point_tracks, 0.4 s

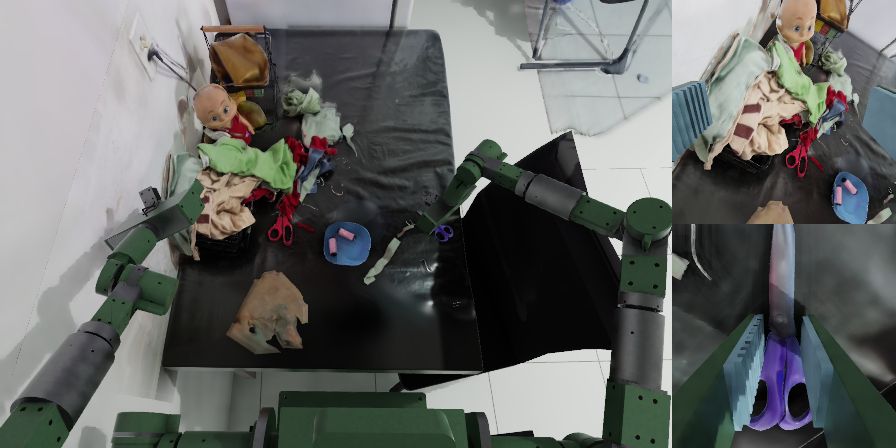R 268 -4 1204, -5 37 93, 73 -62 29, 21. L -308 -54 863, 2 -46 89, 89 -40 -22, 86. Camera 1105, 0 -43 -90
0: (446.8, 204.6, 1.093)
1: (429.3, 227.4, 1.198)
2: (439.3, 218.0, 1.210)
10: (155.1, 224.6, 0.756)
11: (200.7, 185.3, 0.852)
12: (156.7, 207.6, 0.875)

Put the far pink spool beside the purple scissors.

0: (447.0, 203.9, 1.093)
1: (427.5, 228.7, 1.196)
2: (441.6, 215.6, 1.212)
10: (155.0, 224.6, 0.756)
11: (200.7, 185.3, 0.852)
12: (156.7, 207.6, 0.875)
